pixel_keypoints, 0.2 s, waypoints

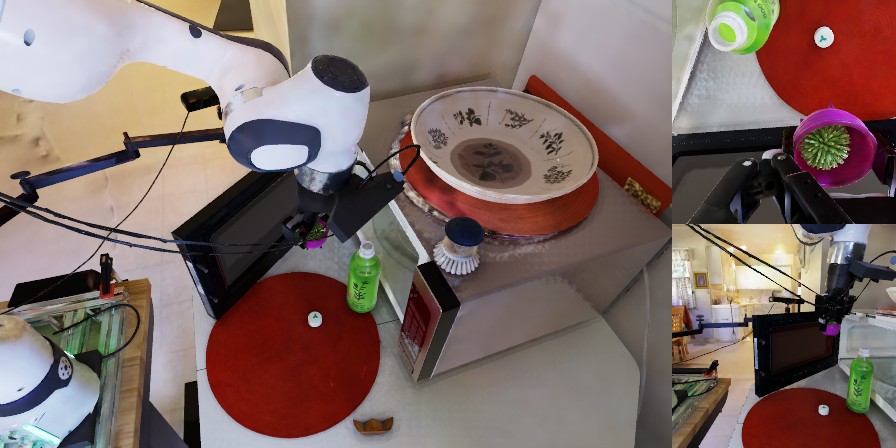R -42 17 765, -14 55 82, -66 57 -49, 57. Camera 851, 0 -67 -74

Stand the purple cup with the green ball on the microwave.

R512373496508438482494454508
